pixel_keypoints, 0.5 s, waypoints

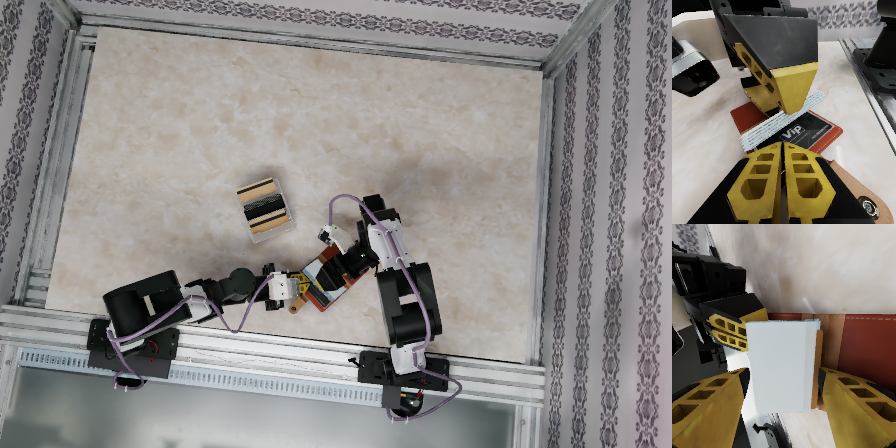R -16 121 1412, -66 49 57, 48 -30 82, 66. L -70 133 1415, 91 -7 40, 12 99 -11, 0. Camera 1451, 0 -18 -98

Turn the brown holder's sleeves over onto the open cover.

R530545500484593502502573498 L422593498474589497473576496
